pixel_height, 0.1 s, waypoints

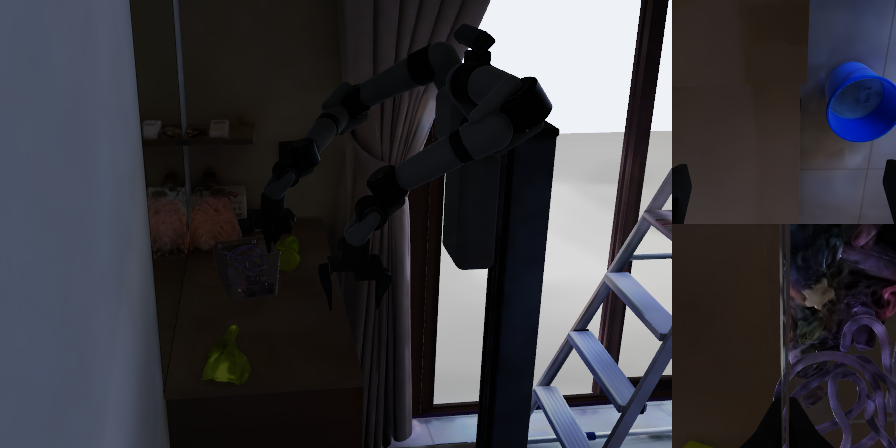R -159 700 1749, -8 100 -3, -94 -8 -32, 3. L 35 674 1392, -2 100 -2, 99 2 12, 89. Camera 836, 0 34 94, 100 0 0

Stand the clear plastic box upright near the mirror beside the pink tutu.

R266246133500506500497 L354303162500500501500
